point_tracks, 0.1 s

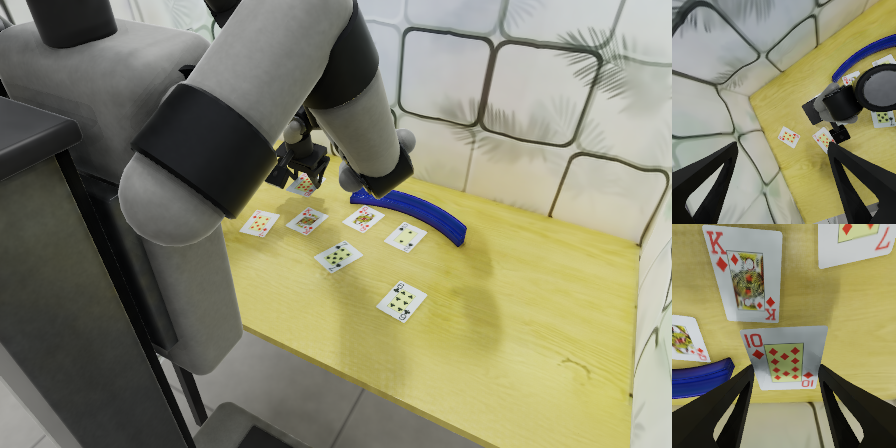R -68 -103 1040, 10 63 77, -86 -33 39, 61. L -153 -341 809, 29 29 91, 48 78 -40, 89. Camera 644, 0 -78 -63
0: (297.9, 139.5, 0.948)
1: (321.4, 184.7, 1.025)
2: (292.4, 174.6, 1.056)
10: (215.5, -16.4, 0.700)
11: (263.7, 54.4, 0.787)
12: (239.2, 17.6, 0.831)

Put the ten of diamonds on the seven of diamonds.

0: (275.9, 145.7, 0.926)
1: (299.5, 190.1, 1.007)
2: (273.0, 182.5, 1.030)
10: (215.7, -14.8, 0.699)
11: (263.9, 55.9, 0.786)
12: (239.4, 19.0, 0.831)
